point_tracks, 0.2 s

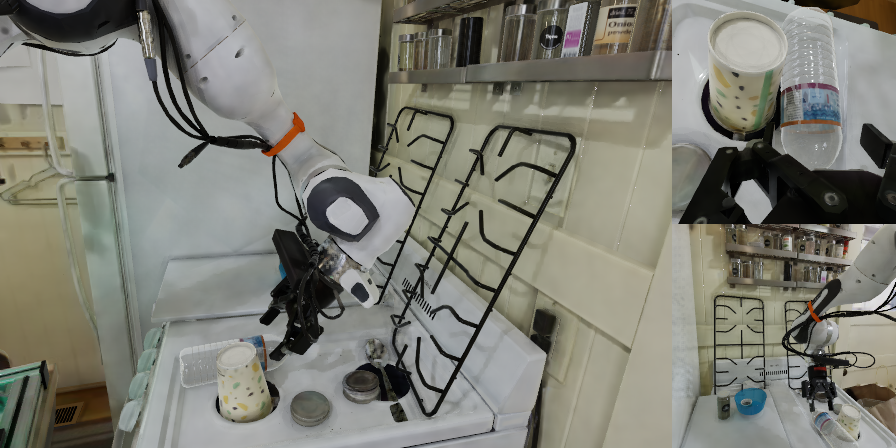R -118 203 715, -65 73 19, -34 -51 79, 80. Camera 488, 5 -95 -32
0: (312.9, 291.8, 0.692)
1: (275.3, 361.8, 0.676)
2: (263.2, 320.0, 0.754)

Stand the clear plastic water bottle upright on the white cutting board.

0: (306.5, 301.0, 0.700)
1: (270.8, 371.1, 0.684)
2: (259.0, 329.1, 0.763)
